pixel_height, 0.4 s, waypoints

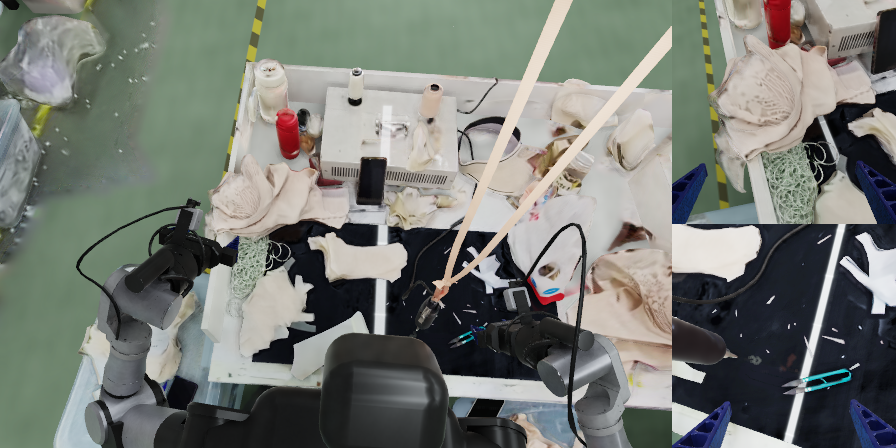R 358 1097 278, -26 82 51, 96 17 21, 78. L -256 1000 459, 26 59 76, 95 -1 -32, 103. Camera 1307, 1 90 43, 100 -1 0

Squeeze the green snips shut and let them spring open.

R489323188477537500491
